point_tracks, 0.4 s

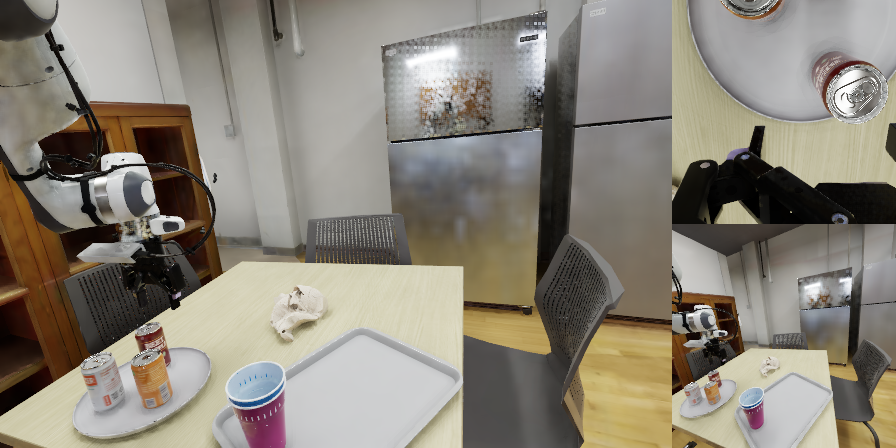R -401 191 789, 11 97 24, -95 3 31, 86. Camera 490, -11 -96 -25
0: (147.6, 258.2, 0.761)
1: (179.1, 308.7, 0.773)
2: (142.2, 306.7, 0.806)

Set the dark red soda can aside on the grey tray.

0: (127.8, 261.0, 0.749)
1: (160.2, 312.0, 0.763)
2: (123.6, 309.6, 0.796)
